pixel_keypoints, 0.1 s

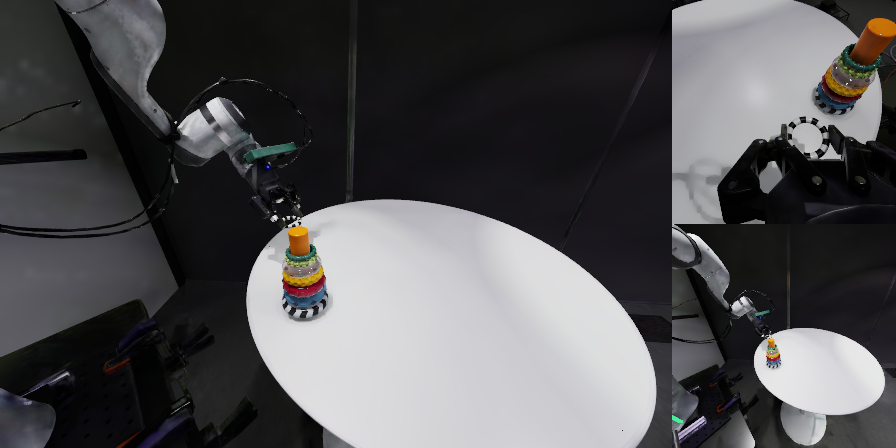R -119 -10 640, 57 82 -3, -60 39 -70, 59. Camera 428, -2 -88 -48

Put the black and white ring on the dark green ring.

R423406336463462337441478334
